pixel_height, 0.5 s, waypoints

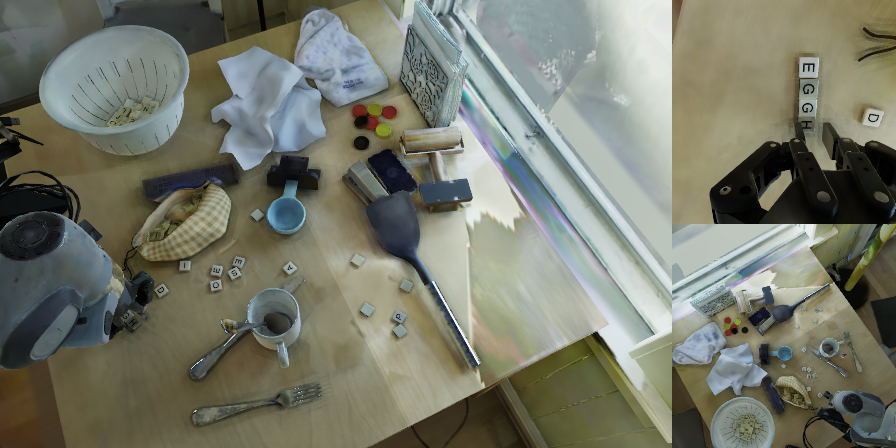R -334 876 260, 0 100 1, 64 -1 77, 27. Camera 897, 1 89 45, 100 -1 0

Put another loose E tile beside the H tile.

R165291064499425500501
